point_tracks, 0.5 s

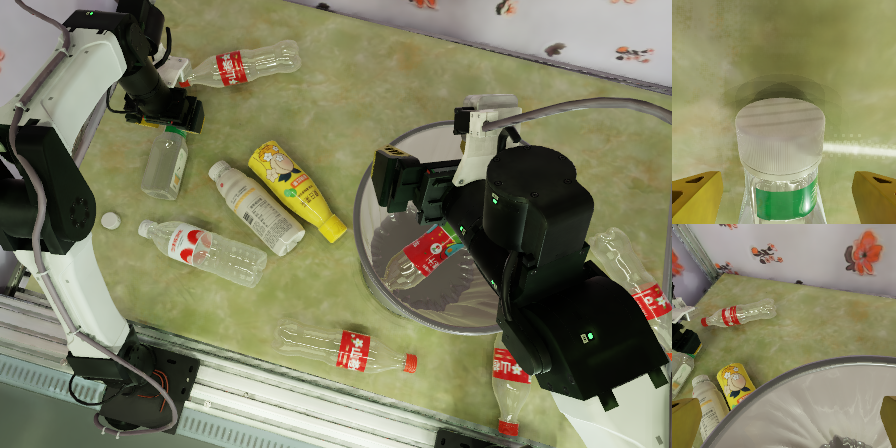R 105 -81 481, -28 -66 69, 96 -13 26, 92. L -299 -183 793, 0 26 97, 99 15 -4, 65. Camera 773, 1 -25 -97
0: (485.8, 222.3, 0.398)
1: (383.4, 156.0, 0.467)
2: (473.4, 147.4, 0.496)
10: (146.1, 88.1, 0.677)
11: (196.4, 128.2, 0.791)
12: (151.7, 121.6, 0.795)

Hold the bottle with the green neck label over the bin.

0: (485.8, 222.3, 0.398)
1: (383.0, 155.9, 0.466)
2: (473.8, 147.3, 0.496)
10: (150.4, 96.1, 0.697)
11: (199.0, 133.9, 0.811)
12: (155.5, 127.5, 0.815)
